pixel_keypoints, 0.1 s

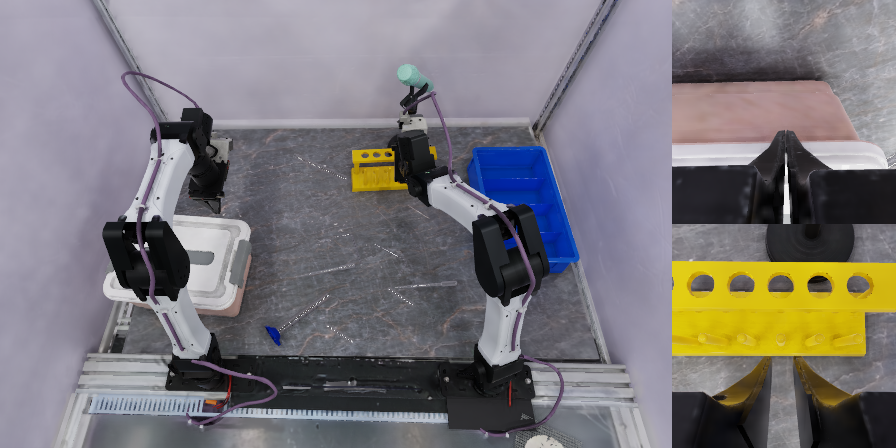R 177 -149 1064, -1 -42 91, 100 -5 -1, 17. L -282 -41 969, 6 36 93, 99 8 -9, 0. Camera 967, -4 -50 -87

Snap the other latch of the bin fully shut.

R575439500558417500575415500 L364452497386486497378485497
